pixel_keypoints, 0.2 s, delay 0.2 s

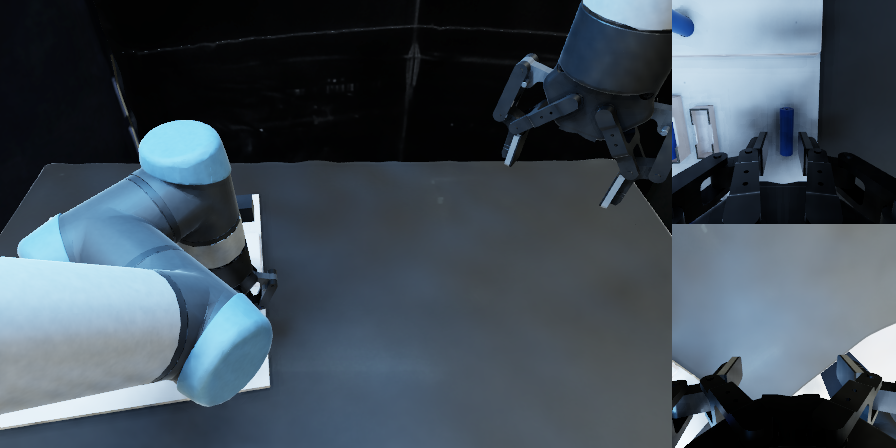R 213 -46 427, 0 68 73, 77 46 -43, 85. L -141 129 627, 1 69 73, 99 -10 9, 28. Camera 597, -1 -68 -73

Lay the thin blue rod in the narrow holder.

R778250500 L386556501419632502385638502
